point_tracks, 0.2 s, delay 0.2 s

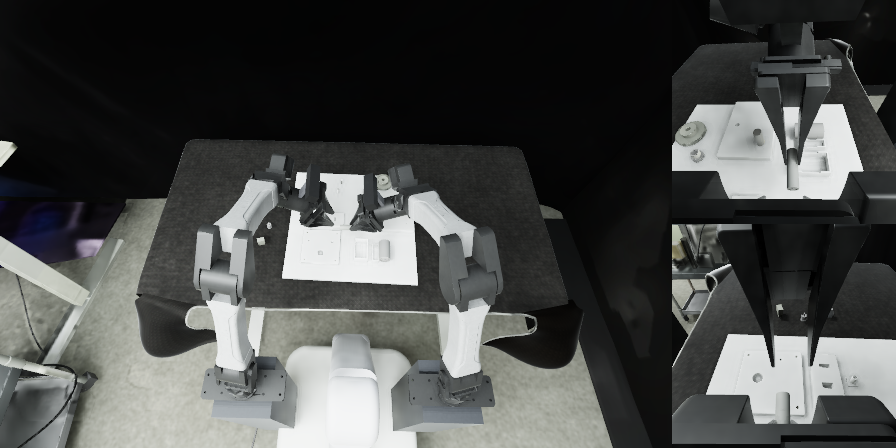R 50 7 1017, -88 23 42, 3 -86 51, 12. L -17 -15 1000, 89 23 39, -2 87 -48, 35. Camera 969, -1 -52 -85
0: (394.7, 216.4, 0.966)
1: (354.0, 231.7, 1.009)
2: (354.0, 221.7, 1.025)
10: (288.6, 207.3, 0.953)
11: (329.6, 227.2, 0.987)
12: (330.1, 209.8, 1.013)

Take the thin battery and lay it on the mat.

0: (394.6, 216.4, 0.967)
1: (354.0, 229.8, 1.012)
2: (354.0, 223.6, 1.023)
10: (297.9, 213.5, 0.966)
11: (337.8, 233.7, 0.998)
12: (338.2, 216.9, 1.027)
